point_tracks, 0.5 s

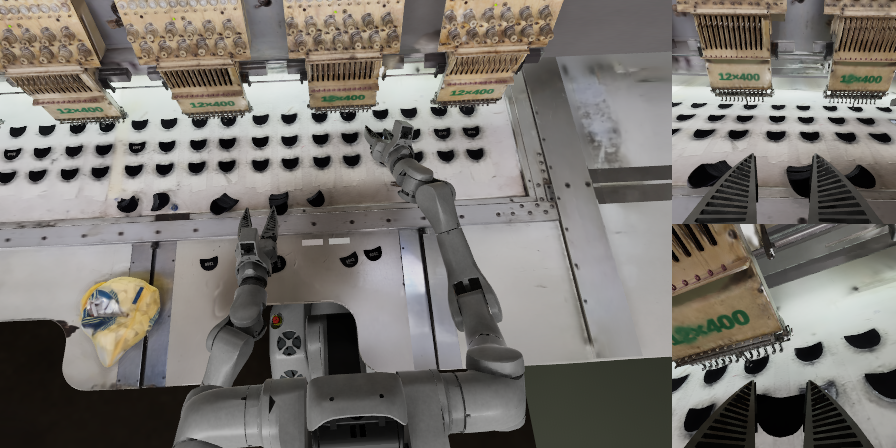R 123 -286 1332, -22 -55 81, 95 8 31, 53. L -205 -31 1171, -4 -71 71, 100 -6 0, 61. Camera 1214, 0 -35 -94
0: (388.2, 147.1, 1.235)
1: (365.0, 129.7, 1.320)
2: (386.6, 133.1, 1.343)
10: (256.7, 245.4, 1.086)
11: (275.4, 211.7, 1.171)
12: (245.6, 213.6, 1.171)

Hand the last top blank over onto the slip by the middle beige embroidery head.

0: (388.4, 141.7, 1.277)
1: (372.2, 127.0, 1.376)
2: (393.8, 126.4, 1.378)
10: (256.1, 245.9, 1.084)
11: (274.8, 212.1, 1.169)
12: (244.2, 213.8, 1.168)
